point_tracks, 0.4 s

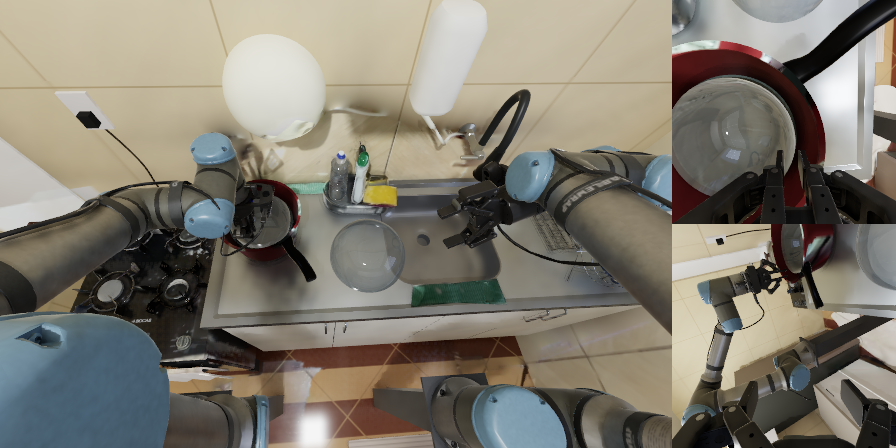R 210 14 528, -91 39 15, 38 65 66, 88. L -245 23 761, -2 55 84, 0 84 -55, 19. Camera 852, 3 -52 -85
0: (501.7, 207.0, 0.511)
1: (437.9, 212.7, 0.493)
2: (444.5, 247.0, 0.564)
10: (238.6, 206.8, 0.660)
11: (249.5, 237.7, 0.750)
12: (251.9, 226.2, 0.771)

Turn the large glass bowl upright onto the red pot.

10: (236.1, 201.8, 0.643)
11: (246.6, 239.2, 0.723)
12: (251.0, 218.1, 0.762)
